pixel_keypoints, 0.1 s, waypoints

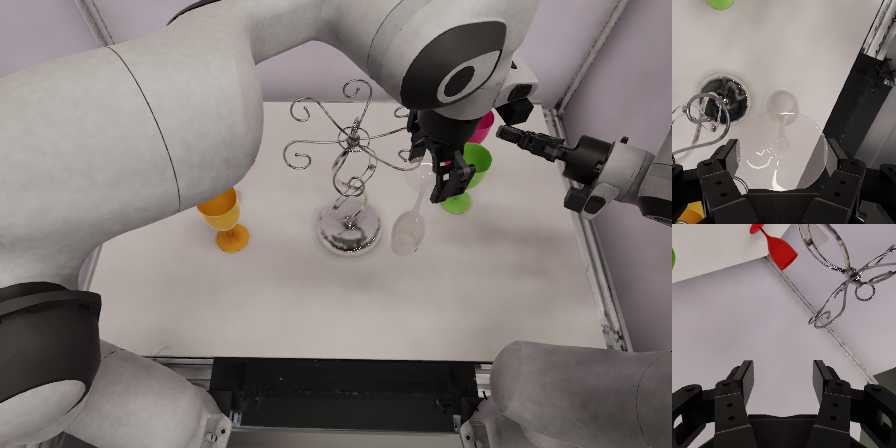R 303 -159 806, -85 -41 34, -45 20 -87, 47. L 133 -71 668, -5 52 85, 33 81 -48, 66. Camera 947, -1 -50 -87

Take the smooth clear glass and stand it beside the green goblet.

R742398502677351491670366498 L639289551639401549622371526
